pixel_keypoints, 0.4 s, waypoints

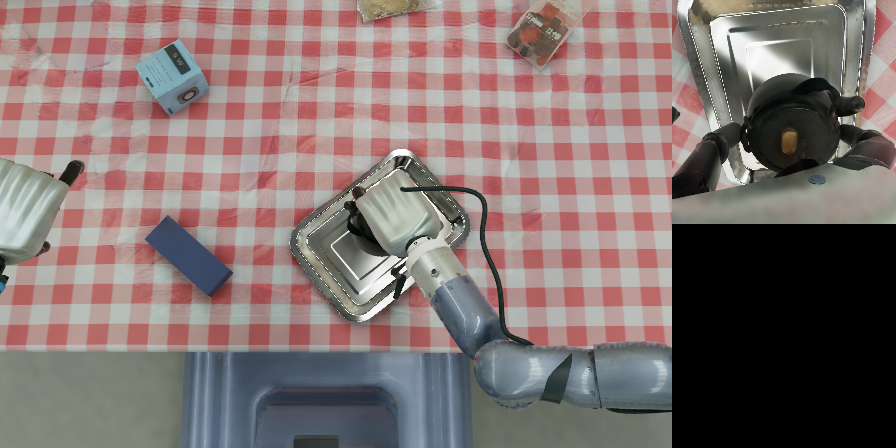R 72 2 813, -2 21 98, -56 -81 17, 81, tips 3 86 131, -9 154 144, -16 91 88, -32 91 75, -50 89 66. L -351 -23 703, 7 3 100, 42 -91 0, 93, tips 14 72 134, 26 152 141, 27 87 81, 43 82 71, 59 85 60. Camera 862, 2 -22 -98

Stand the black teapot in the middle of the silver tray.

R556478514557529517536484507t500500500i500500500m500500500l500500500 L159463500244410500204537500t500500500i500500500
